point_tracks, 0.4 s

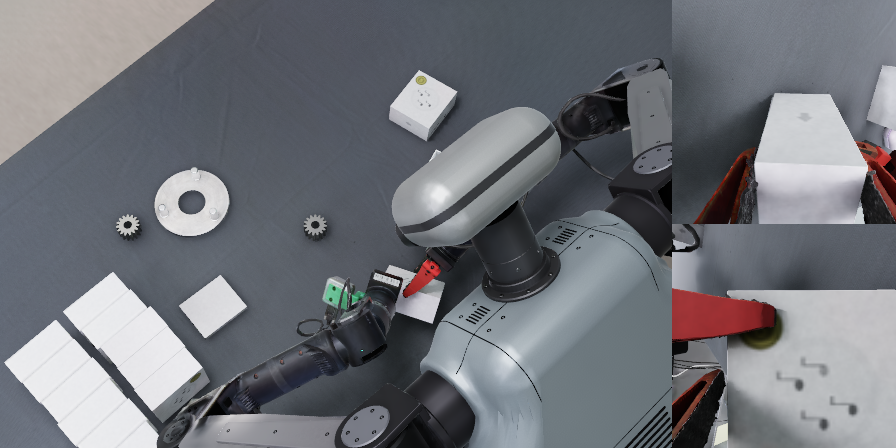R 129 100 1421, -64 70 32, 23 -22 95, 91. L 86 116 1401, 21 -21 95, 25 -93 -27, 46. Camera 1390, 0 -43 -90
0: (460.3, 233.6, 1.383)
1: (407.1, 292.6, 1.369)
2: (416.3, 273.8, 1.474)
10: (375.1, 316.0, 1.286)
11: (392.6, 275.1, 1.392)
12: (381.9, 311.1, 1.409)

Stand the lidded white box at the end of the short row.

0: (470.1, 222.7, 1.376)
1: (416.4, 281.7, 1.362)
2: (425.0, 263.3, 1.468)
10: (375.1, 316.0, 1.286)
11: (388.8, 287.8, 1.398)
12: (385.6, 298.6, 1.403)
